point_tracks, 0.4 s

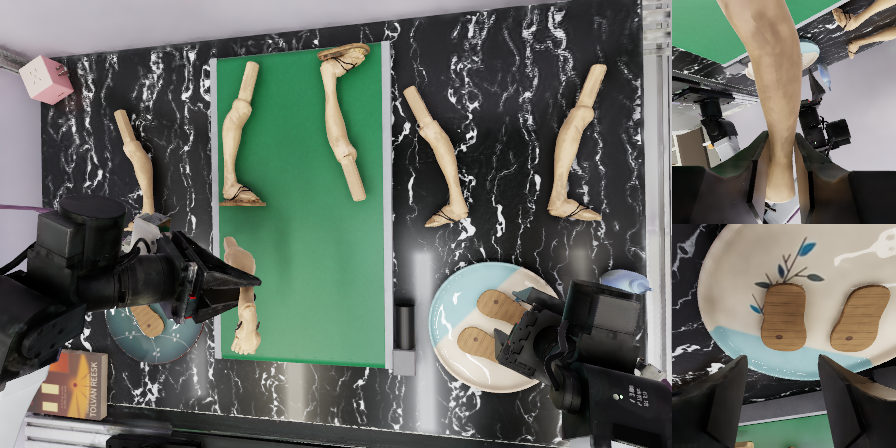R 264 137 604, 20 -3 98, -39 91 11, 58. L -116 79 519, 73 -1 69, 32 -88 -36, 20. Camera 705, -20 1 -98
0: (536.6, 341.7, 0.487)
1: (525.9, 293.0, 0.600)
2: (502.6, 340.0, 0.608)
10: (146.0, 299.5, 0.437)
11: (248.7, 273.1, 0.512)
12: (241.0, 299.3, 0.526)

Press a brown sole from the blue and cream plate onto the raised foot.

0: (534.1, 337.2, 0.515)
1: (523.3, 292.1, 0.629)
2: (501.7, 337.0, 0.636)
10: (145.8, 299.4, 0.437)
11: (246.5, 279.7, 0.516)
12: (242.7, 292.6, 0.523)
